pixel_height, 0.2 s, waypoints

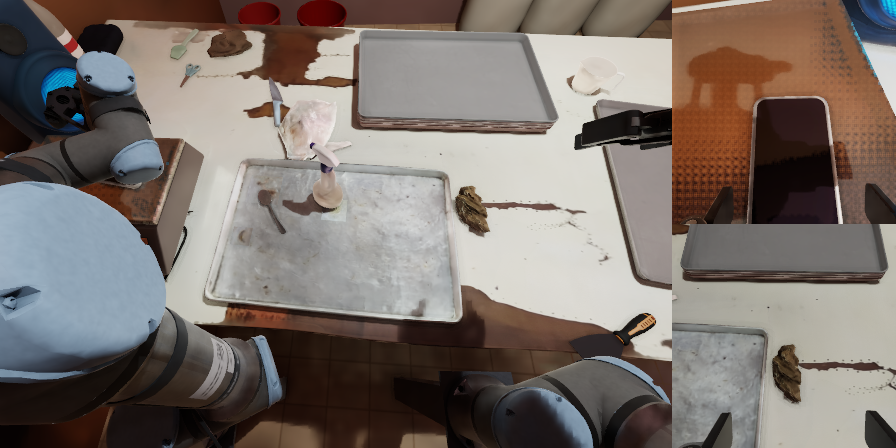R 381 328 286, 2 87 50, 100 -1 -3, 88. L -534 563 446, -56 82 11, 21 1 98, 88. Camera 773, -1 90 44, 100 1 0

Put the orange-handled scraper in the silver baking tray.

R609142445500500500501 L101147258500500500500
